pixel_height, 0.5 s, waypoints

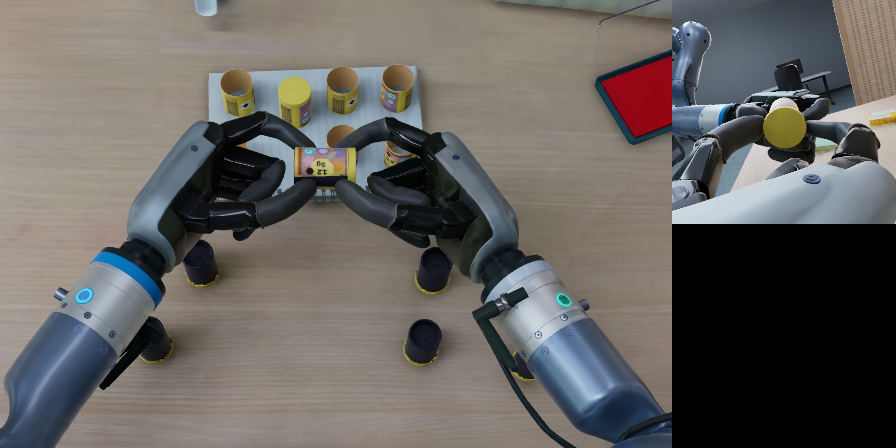R 10 677 344, -97 -21 8, 1 30 96, 30, tips 15 57 144, 12 122 144, 1 82 87, -17 76 79, -36 79 73. L -13 675 345, 93 -34 12, -2 29 96, 30, tips 12 54 145, 14 120 143, 21 79 98, 37 78 84, 54 84 80. Camera 879, 1 91 41, 100 -1 0

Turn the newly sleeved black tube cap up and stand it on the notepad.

R342170202500500500496 L309170204500500499521t500493499i499506501r500500500
